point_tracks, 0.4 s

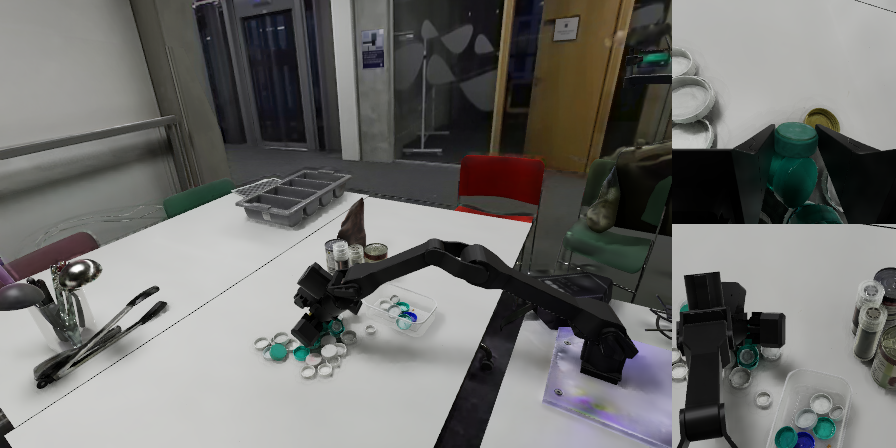R -64 255 970, -42 46 78, 54 -57 62, 34. Camera 659, -7 -91 -42
0: (330.4, 306.6, 0.876)
1: (306.2, 326.7, 0.953)
2: (317.9, 311.9, 0.987)

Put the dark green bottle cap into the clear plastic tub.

0: (336.7, 288.9, 0.854)
1: (311.7, 310.9, 0.931)
2: (322.6, 297.7, 0.963)
